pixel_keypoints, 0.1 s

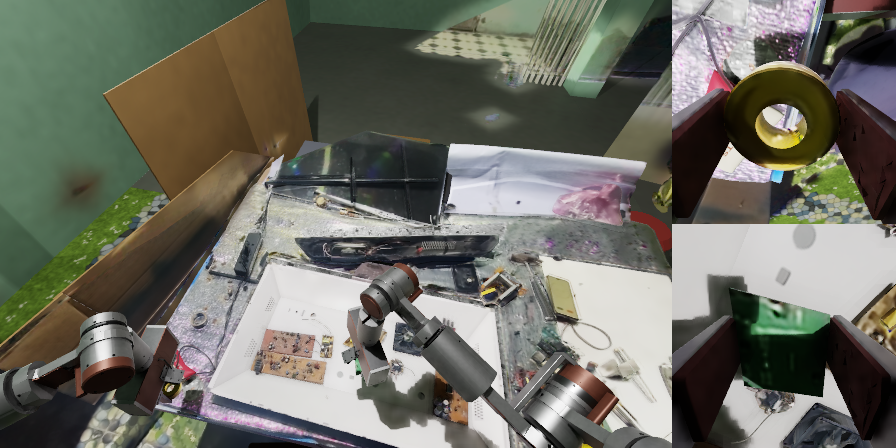R 67 356 817, -2 69 72, -28 -69 66, 40. L -386 379 743, -1 70 72, -3 72 -69, 46. Base. Camera 922, 0 -70 -72

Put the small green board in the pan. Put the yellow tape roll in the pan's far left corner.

R530676504528711520525701487 L314715500334750521337736479 B500500500
